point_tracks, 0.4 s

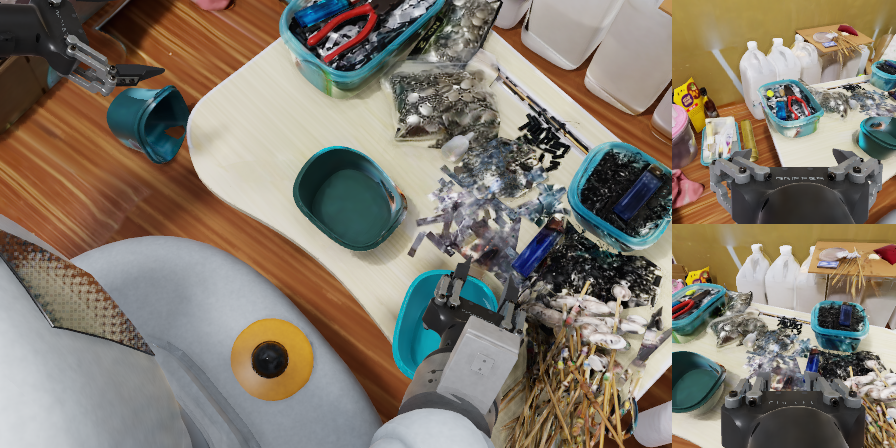R 157 50 852, 29 -46 84, 91 41 -9, 41. L -204 -206 889, 74 -13 66, 43 85 -31, 102. Camera 930, 0 -35 -94
0: (469.9, 339.6, 0.752)
1: (460.4, 260.0, 0.855)
2: (515.3, 284.5, 0.849)
10: (37.9, 30.4, 0.809)
11: (167.4, 78.0, 0.870)
12: (126.7, -9.8, 0.907)

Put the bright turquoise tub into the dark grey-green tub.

0: (472.1, 448.7, 0.750)
1: (464.5, 343.7, 0.843)
2: (524.2, 363.0, 0.833)
